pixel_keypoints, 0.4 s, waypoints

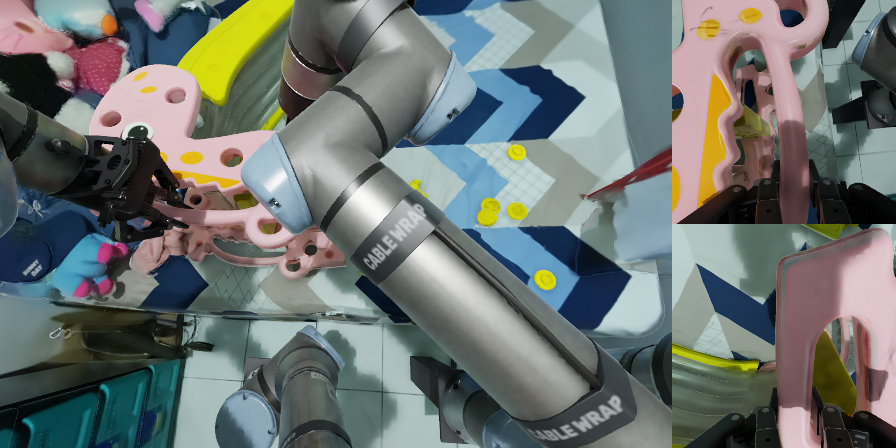R -81 -149 509, -31 23 92, -17 94 -29, 30. L -257 -13 467, 28 32 90, -14 95 -29, 27. Camera 810, -3 -30 -95

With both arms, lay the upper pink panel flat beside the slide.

R562227502531302495529315513 L377331525423413525426398508
